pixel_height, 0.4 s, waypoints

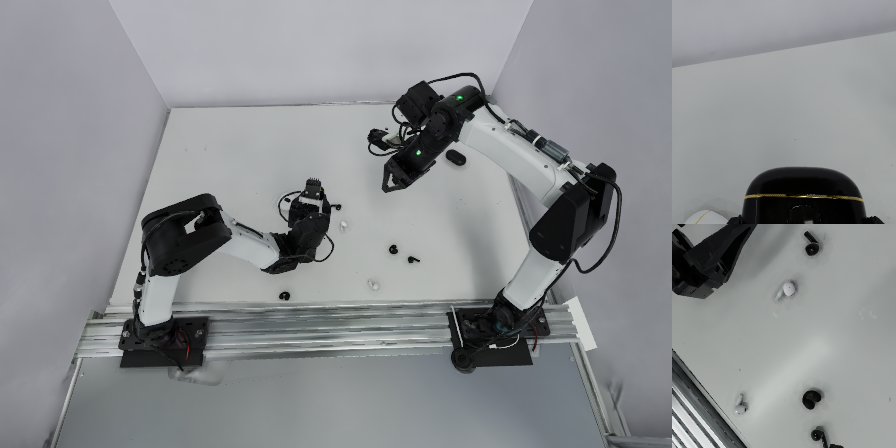R 116 650 471, -41 91 -1, 65 30 70, 41. L -73 779 519, 8 22 97, 99 13 -11, 54. Camera 876, -1 87 49, 100 2 0

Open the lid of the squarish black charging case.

R381177235489532497501 L334190158531513501489
